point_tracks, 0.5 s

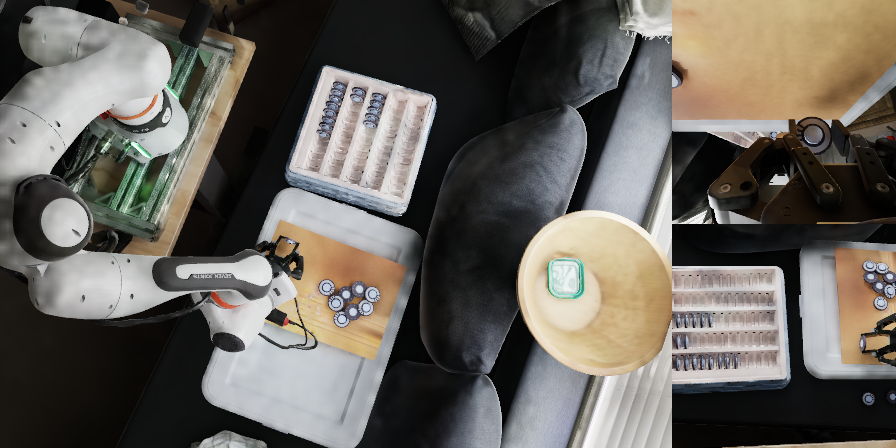R -119 50 1364, 27 -55 79, -92 -39 5, 41. Camera 1200, 0 -22 -98
0: (270.2, 274.4, 1.269)
1: (299.3, 249.0, 1.362)
2: (276.7, 239.4, 1.365)

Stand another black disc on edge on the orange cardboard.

0: (270.4, 269.7, 1.276)
1: (290.3, 240.1, 1.369)
2: (282.2, 237.2, 1.370)
